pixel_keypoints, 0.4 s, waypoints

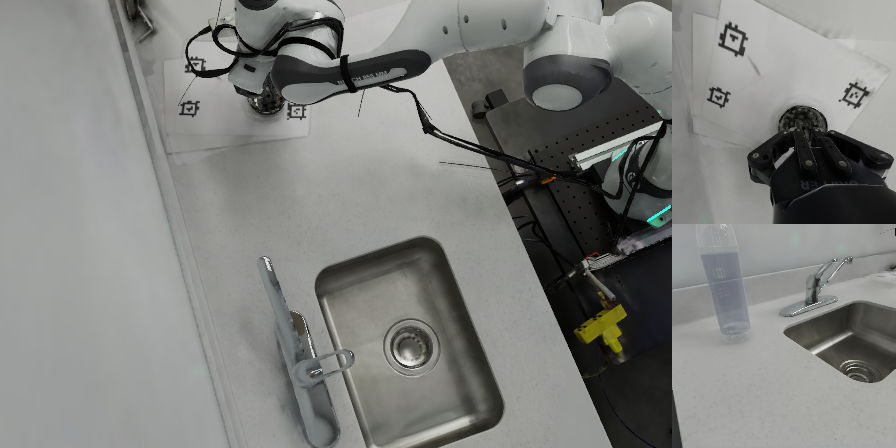R -142 -265 1300, -7 27 96, 92 -35 17, 13. Camera 1193, 0 -29 -96

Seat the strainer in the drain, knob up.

R428255480425303483435299481
